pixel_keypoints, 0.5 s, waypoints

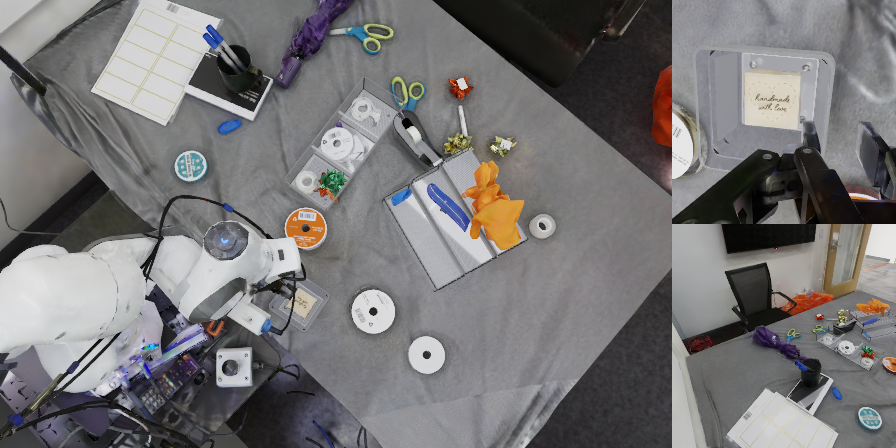R -129 133 1219, 13 32 94, -83 -49 28, 31. Camera 1351, 0 -23 -97

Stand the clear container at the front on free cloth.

R432578531454604529437588527
